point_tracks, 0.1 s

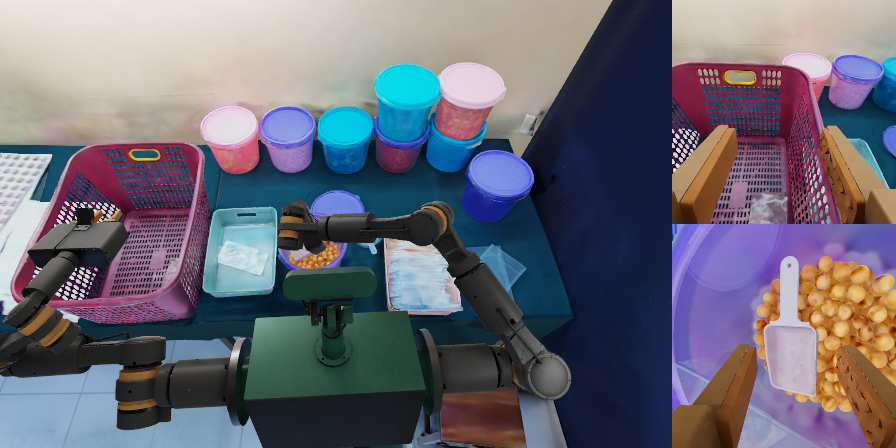R -65 33 1110, 12 22 97, 42 87 -25, 33. L -509 -19 816, -1 -58 82, 100 -3 -1, 35. Camera 1153, -1 -54 -84
0: (306.7, 226.4, 0.994)
1: (310.9, 227.3, 1.117)
2: (318.0, 242.7, 1.103)
10: (77.3, 249.4, 0.718)
11: (120.0, 214.9, 0.816)
12: (95.4, 215.7, 0.816)

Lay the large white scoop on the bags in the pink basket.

0: (306.1, 226.8, 0.994)
1: (310.4, 227.9, 1.117)
2: (317.3, 243.0, 1.104)
10: (77.3, 249.4, 0.718)
11: (120.0, 214.9, 0.816)
12: (95.3, 215.7, 0.816)
